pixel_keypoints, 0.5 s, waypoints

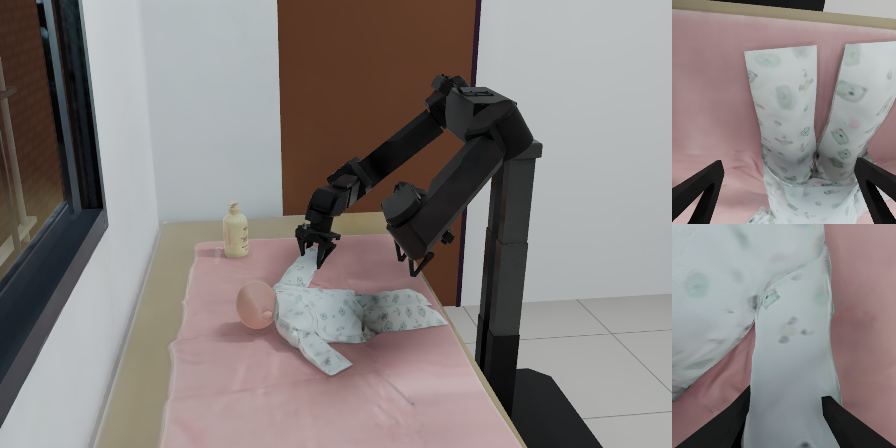R -64 102 1848, -24 95 19, -85 -30 44, 42. L 187 106 1805, -20 94 29, 22 33 -92, 99. Camera 832, 0 -94 -34

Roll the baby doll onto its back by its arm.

R486495502491566500463550507 L582496500579574500564548500
